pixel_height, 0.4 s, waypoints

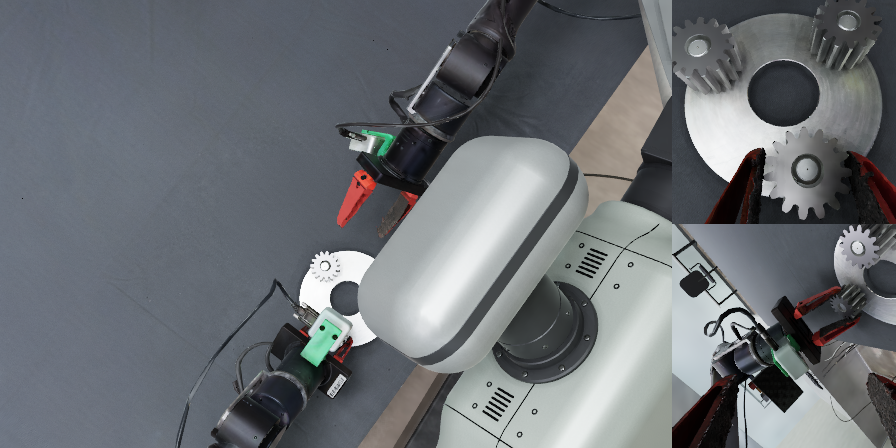R 41 1037 190, -53 47 -71, 71 71 -5, 68. L -6 1173 57, 40 74 53, 80 0 -60, 42. Camera 1205, 0 98 18, 100 0 0

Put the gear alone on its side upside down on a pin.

R369223168500500500501 L332335029501501501526
